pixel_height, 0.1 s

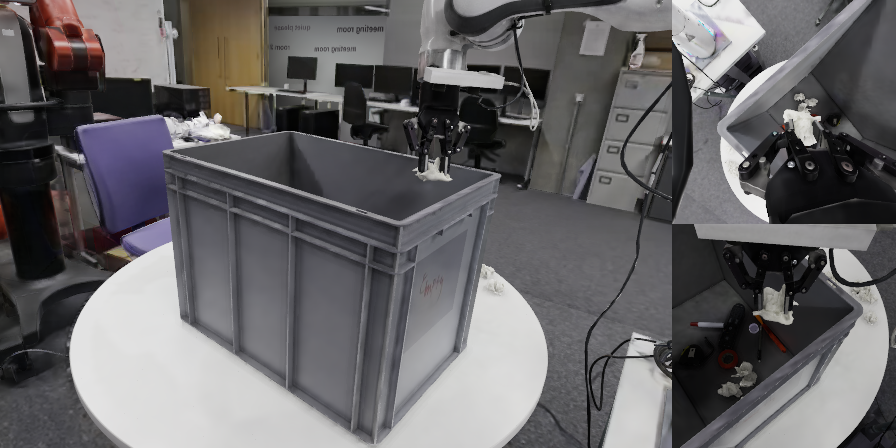R 200 213 844, 0 97 -26, -99 -5 -16, 35. Camera 649, 2 37 93, 100 -5 0

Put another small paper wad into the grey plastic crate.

R425185405504504493465
